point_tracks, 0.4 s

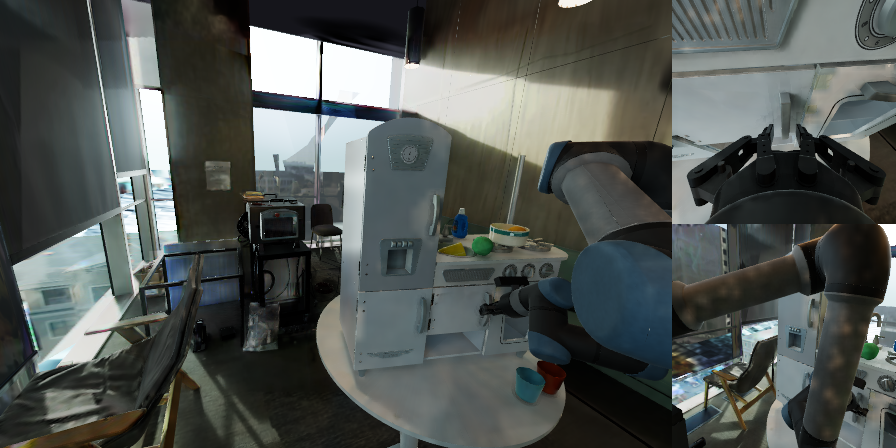R 528 301 877, -7 47 88, 100 1 8, 36. Camera 754, 3 -97 -23
0: (513.6, 305.0, 0.772)
1: (481.9, 311.9, 0.875)
2: (497.5, 311.7, 0.880)

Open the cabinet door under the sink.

0: (513.0, 305.1, 0.773)
1: (481.9, 312.0, 0.877)
2: (496.5, 311.8, 0.881)
